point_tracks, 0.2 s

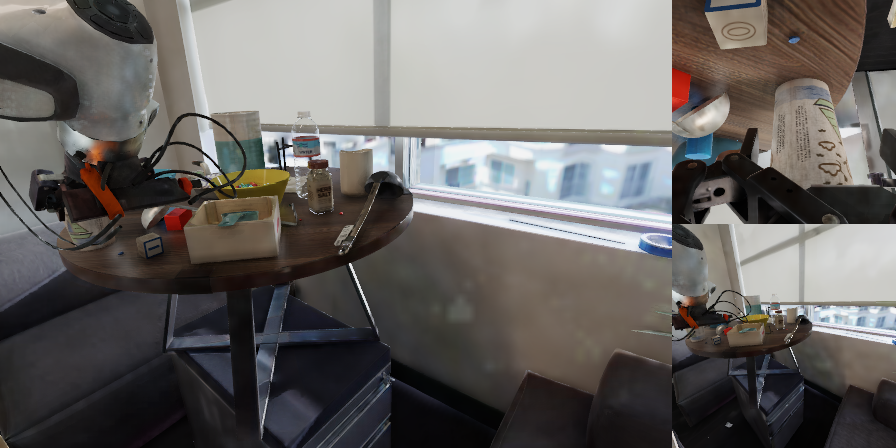R -380 -22 560, -51 49 70, -69 24 -68, 89. Camera 240, -5 -93 -36
0: (99.4, 163.7, 0.476)
1: (133.1, 203.0, 0.597)
2: (53.7, 217.9, 0.523)

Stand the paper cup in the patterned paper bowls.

0: (95.4, 159.5, 0.472)
1: (128.8, 195.1, 0.595)
2: (50.1, 212.3, 0.522)
